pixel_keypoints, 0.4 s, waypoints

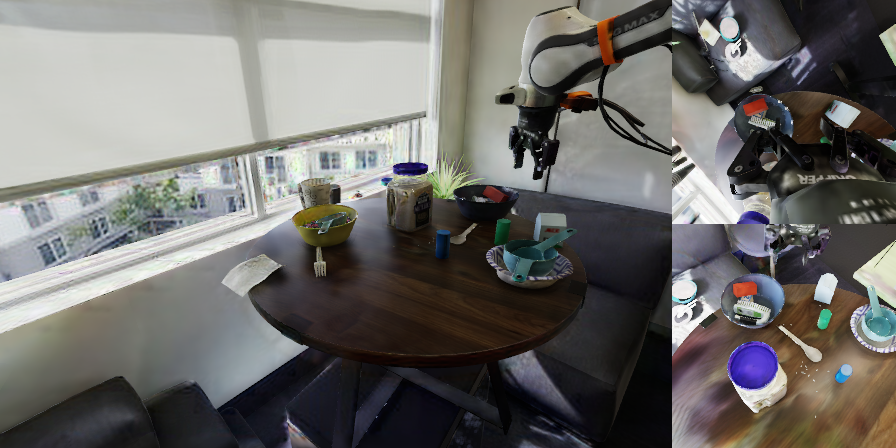R 481 -132 847, 16 83 53, 17 51 -84, 72. Camera 374, -7 -93 -37

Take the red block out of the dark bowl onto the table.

R682359608655411598682433611
